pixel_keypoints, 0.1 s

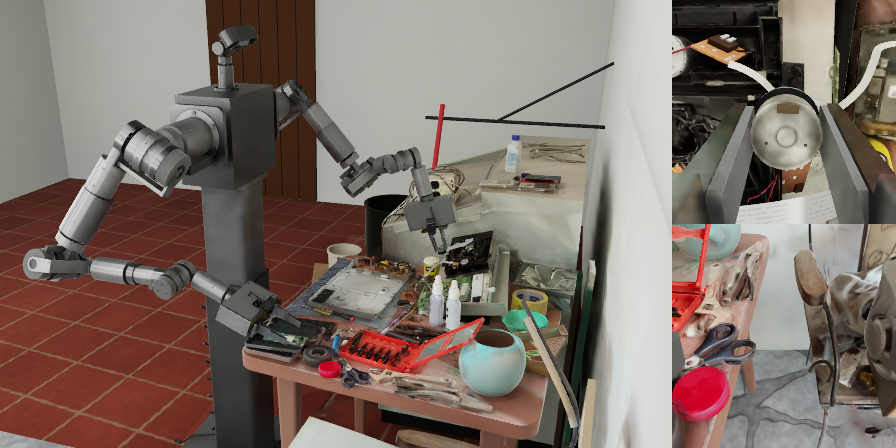R -111 252 1549, 87 46 -18, -34 31 -89, 80. L 329 72 2063, 29 93 21, -89 19 41, 24. Camera 917, 0 -94 -34

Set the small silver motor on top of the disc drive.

R411622500 L604470510610524510620519512
